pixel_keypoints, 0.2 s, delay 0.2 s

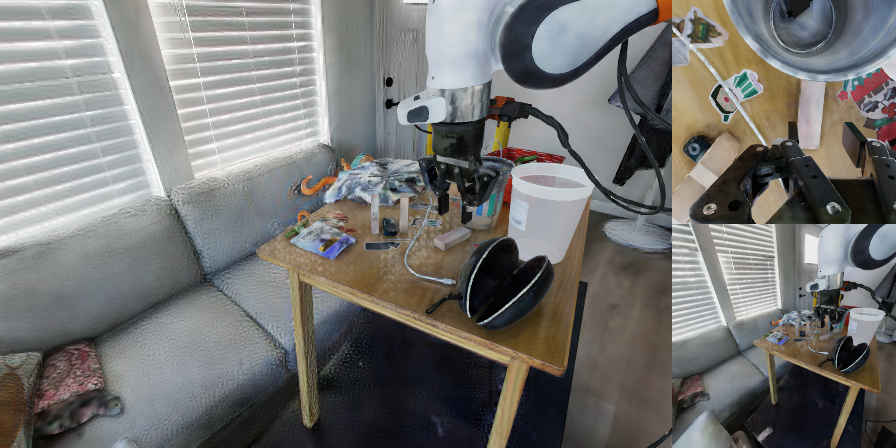R 208 -21 608, 15 84 52, 60 34 -73, 44. Camera 345, -6 -88 -47

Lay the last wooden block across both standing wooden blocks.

R619387501604476498632492504
